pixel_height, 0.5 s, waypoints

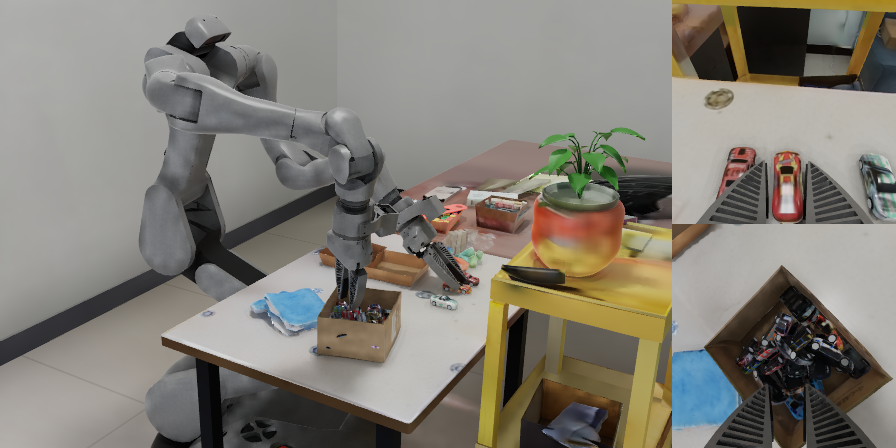R 26 705 1489, -4 96 29, 51 26 -82, 32. L 294 791 1770, 63 70 -33, -46 0 -89, 37. Camera 818, 0 34 94, 100 0 0

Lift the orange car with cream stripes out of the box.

R350300110484480502499 L445250095494501490501
